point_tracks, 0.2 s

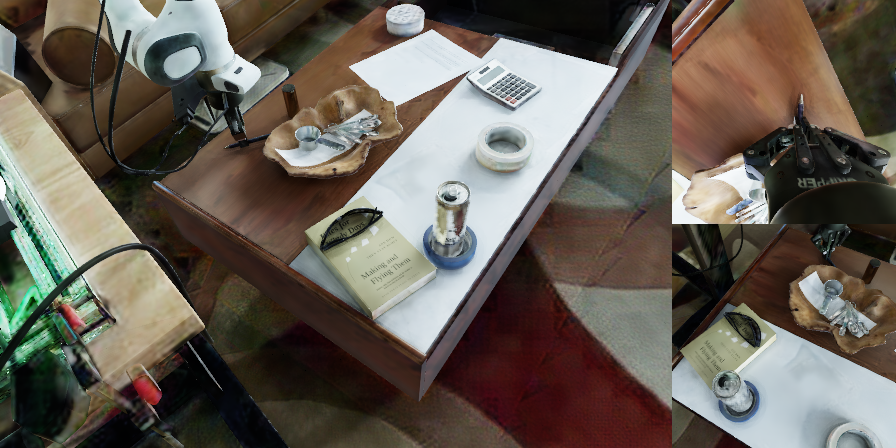R -215 -193 1072, 12 60 79, -28 -74 61, 8. Camera 721, -11 -61 -78
0: (226.8, 98.0, 0.977)
1: (243.6, 144.2, 1.064)
2: (241.7, 136.6, 1.081)

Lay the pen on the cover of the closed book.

0: (212.4, 73.3, 0.930)
1: (230.5, 123.2, 1.018)
2: (229.4, 117.7, 1.030)
